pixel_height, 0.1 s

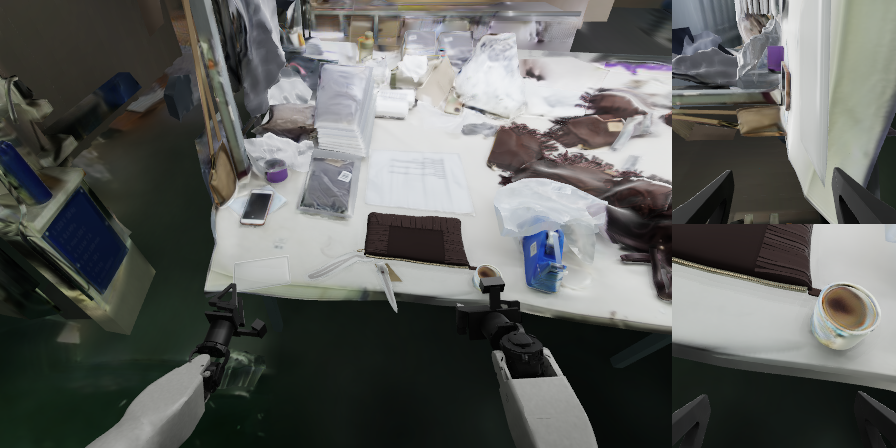R 338 726 376, 5 60 80, 99 -12 3, 89. L -265 770 433, 11 8 99, -1 100 -8, 59. Base. Camera 804, 0 75 66, 100 0 0

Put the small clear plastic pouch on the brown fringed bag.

R478306078500500500500 L233302004503499499499 B500500500
